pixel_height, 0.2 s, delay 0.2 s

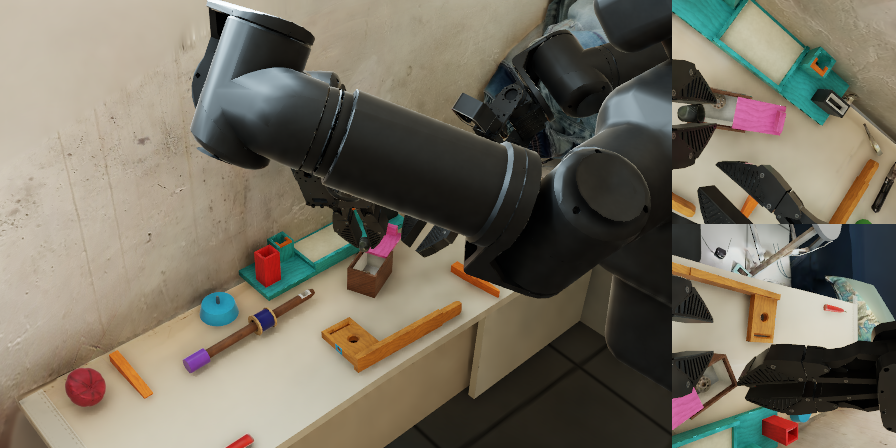R 123 811 1002, -58 64 -50, -65 0 76, 27. L 43 797 1000, 22 92 32, 95 -14 -26, 18. Camera 904, 0 61 79, 100 0 0

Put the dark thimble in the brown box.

R417243093500500500499 L367235099500502500493
